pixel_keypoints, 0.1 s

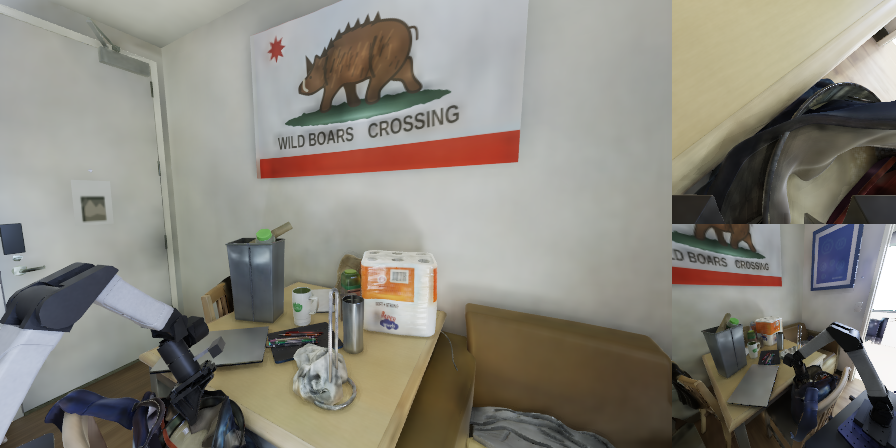R -362 486 673, 54 84 2, 30 -17 -94, 31. Camera 572, -1 -99 -12

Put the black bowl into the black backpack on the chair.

R329715500357767498353781508
